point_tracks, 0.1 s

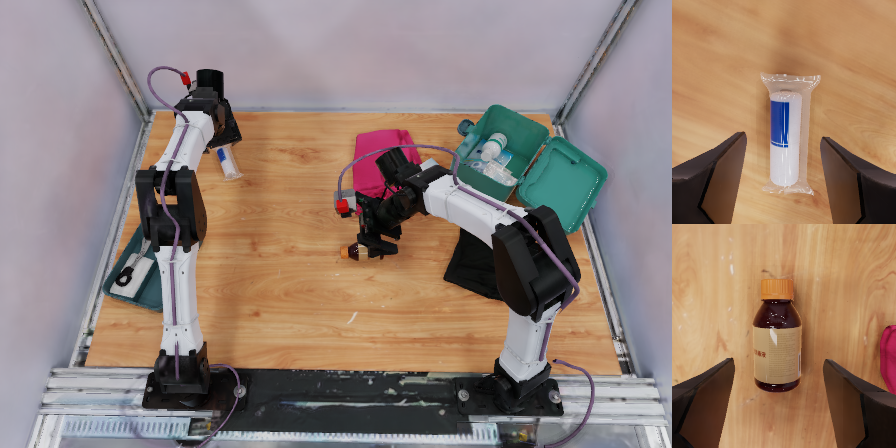R 73 33 1021, -60 42 68, -6 -87 49, 66. L -294 -202 1166, -22 -6 97, 92 -34 19, 57. Camera 979, -1 -50 -87
0: (407.8, 215.0, 0.939)
1: (371.1, 256.7, 0.999)
2: (367.5, 221.8, 1.042)
10: (217.5, 137.9, 1.049)
11: (233.5, 138.8, 1.173)
12: (203.9, 148.4, 1.159)

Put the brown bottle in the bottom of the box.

0: (407.8, 215.8, 0.941)
1: (371.1, 257.7, 1.000)
2: (367.5, 222.7, 1.044)
10: (217.8, 138.9, 1.052)
11: (234.0, 140.0, 1.177)
12: (204.0, 149.7, 1.162)
